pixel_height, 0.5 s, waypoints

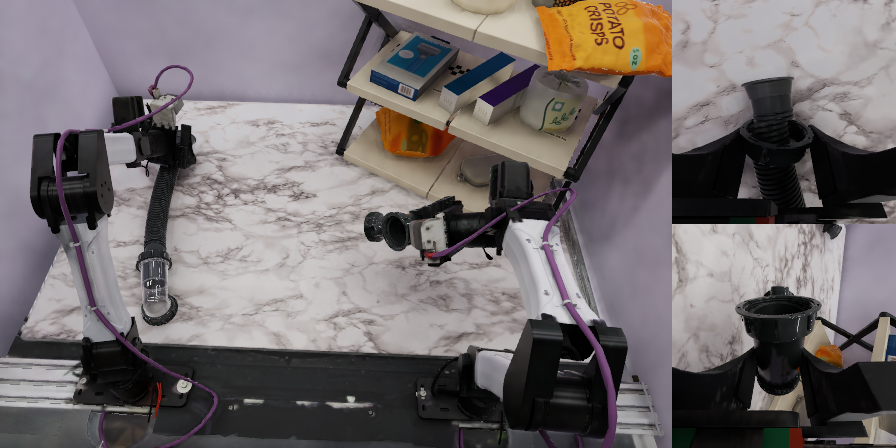R 148 699 509, -81 48 33, -14 -71 69, 49. L -379 840 828, 26 62 74, 95 -3 -30, 67. Camera 871, 0 81 59, 100 0 0

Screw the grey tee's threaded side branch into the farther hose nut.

R416227172500500500458 L253145099479547515459
